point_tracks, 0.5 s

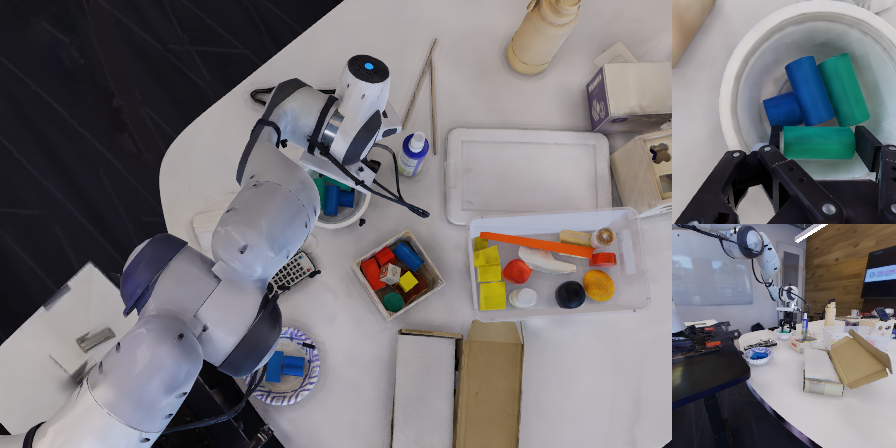R 4 -89 1429, -14 48 87, -91 -42 8, 67. Camera 1428, 0 -19 -98
0: (347.4, 146.0, 1.325)
1: (357.8, 188.9, 1.425)
2: (318.7, 171.2, 1.432)

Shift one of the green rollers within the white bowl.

0: (347.0, 146.1, 1.323)
1: (357.1, 189.1, 1.424)
2: (318.1, 171.2, 1.431)
